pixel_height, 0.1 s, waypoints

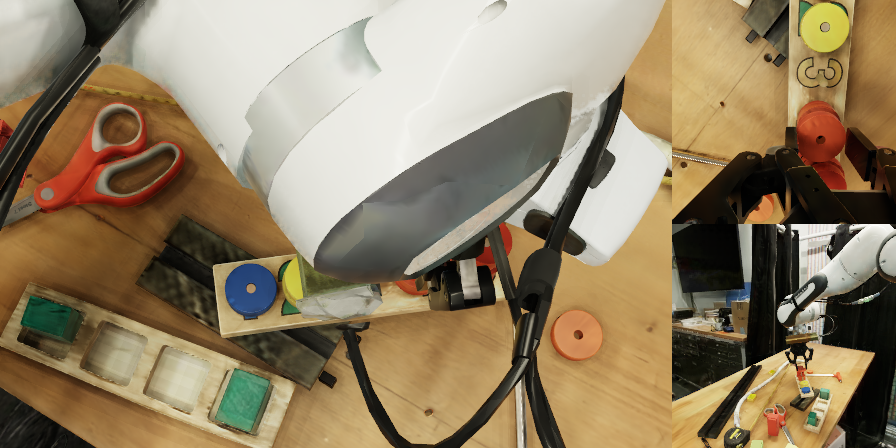R 61 595 145, -7 99 -13, -15 12 98, 35. Camera 677, 0 96 27, 100 0 0

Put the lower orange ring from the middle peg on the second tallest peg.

R429245078504499501487
